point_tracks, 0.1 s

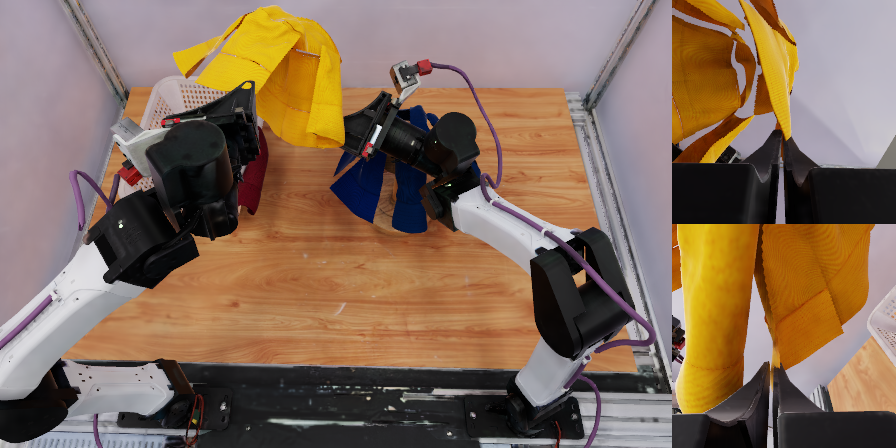R -19 -147 784, -90 -44 -3, -1 -5 100, 4. L -116 -166 641, -11 -83 54, -5 -54 -84, 2. Camera 962, -2 -50 -87
0: (394.0, 162.5, 0.787)
1: (323.6, 126.7, 0.772)
2: (323.9, 128.9, 0.796)
10: (243.7, 165.5, 0.576)
11: (241.2, 84.7, 0.632)
12: (244.8, 98.1, 0.650)

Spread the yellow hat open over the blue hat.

0: (394.0, 162.5, 0.787)
1: (323.6, 126.9, 0.774)
2: (323.8, 128.7, 0.794)
10: (244.1, 165.4, 0.576)
11: (239.6, 85.5, 0.633)
12: (242.8, 97.6, 0.650)
